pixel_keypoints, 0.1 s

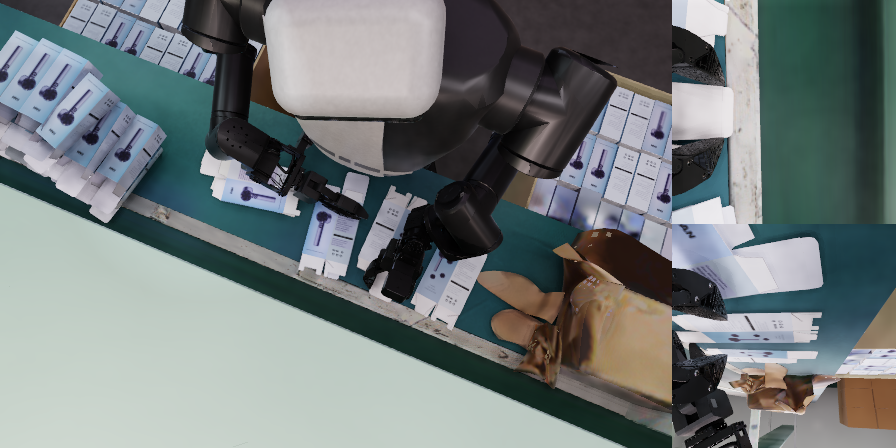R 58 -19 985, 84 45 29, 33 -2 -94, 36. L 110 160 995, -22 61 76, -91 -41 7, 55. Camera 1015, 0 -18 -98

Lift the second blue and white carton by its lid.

R482453496522490493530488499 L564559500535591500560609500
